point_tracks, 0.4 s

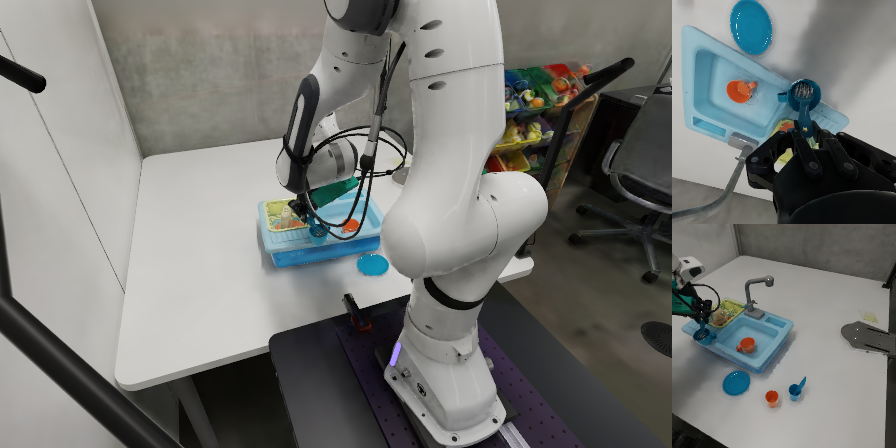R -81 -21 1081, -12 68 73, -72 44 -53, 27. Camera 796, 0 -80 -59
0: (310.8, 185.6, 0.993)
1: (313.9, 213.3, 1.093)
2: (301.6, 220.3, 1.068)

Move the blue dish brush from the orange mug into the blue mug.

0: (310.7, 185.6, 0.993)
1: (317.4, 211.3, 1.101)
2: (297.8, 222.5, 1.061)
